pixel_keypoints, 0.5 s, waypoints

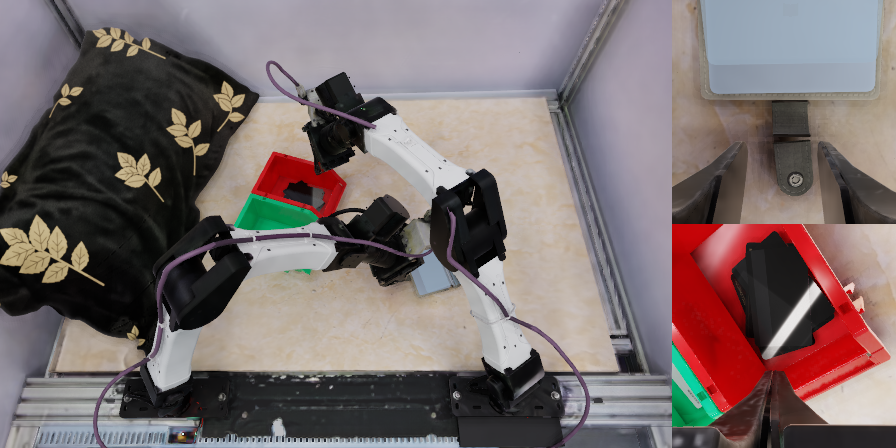R -38 -120 1014, -48 10 87, 79 -38 48, 0. L 131 91 988, 66 21 72, 26 83 -49, 36. Camera 953, -4 -49 -87

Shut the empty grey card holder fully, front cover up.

R553390484513421477521420479 L523564517563593517555561514
